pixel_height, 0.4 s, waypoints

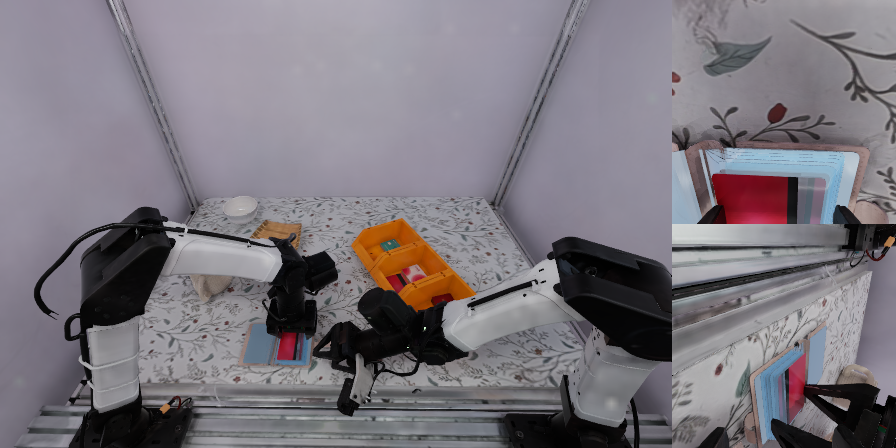R -25 599 288, -80 59 5, -59 -80 4, 56. L -106 638 366, -4 100 -1, 100 4 -3, 58. Camera 666, -1 64 77, 100 1 0

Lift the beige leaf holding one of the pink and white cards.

R328358067500500500499 L296334023499501498485
